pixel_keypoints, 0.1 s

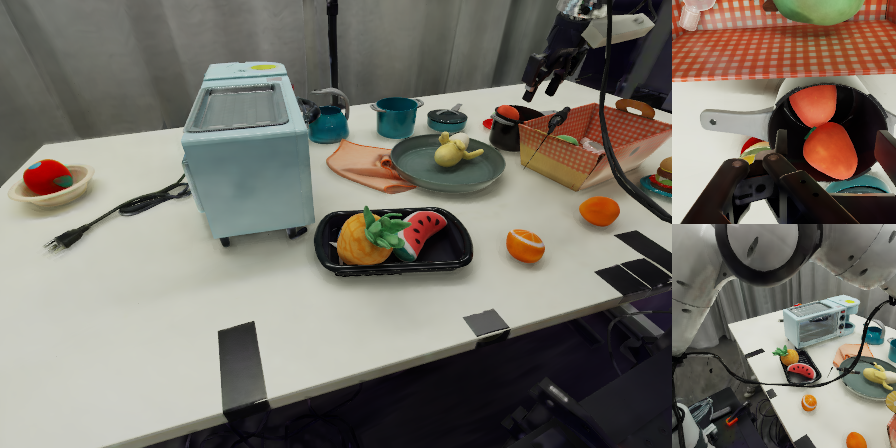R 470 -298 763, 0 66 75, -92 30 -26, 66. Camera 388, -3 -79 -62

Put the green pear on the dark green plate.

R755227443736312449699313457
